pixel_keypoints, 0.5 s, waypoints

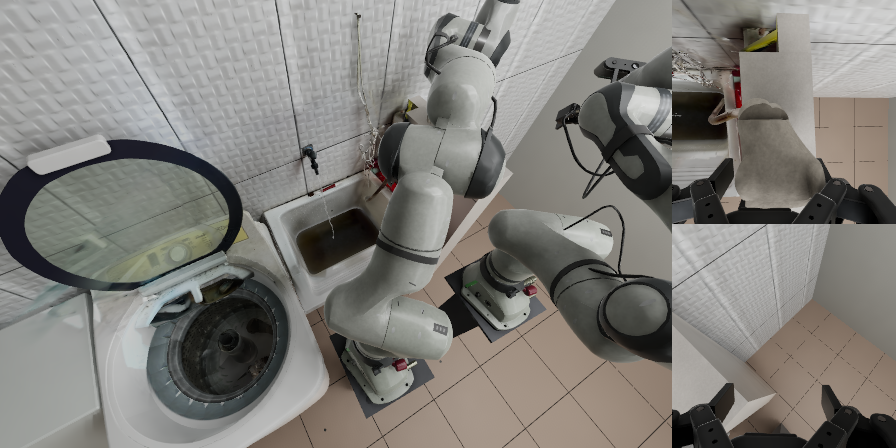R 664 -263 802, 17 5 98, 95 27 -18, 88. L 388 -390 988, -1 37 93, 88 -45 18, 83. Camera 1059, 0 -51 -86

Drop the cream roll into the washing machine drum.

R770331500716353500759365500 L600289438602333433586345443
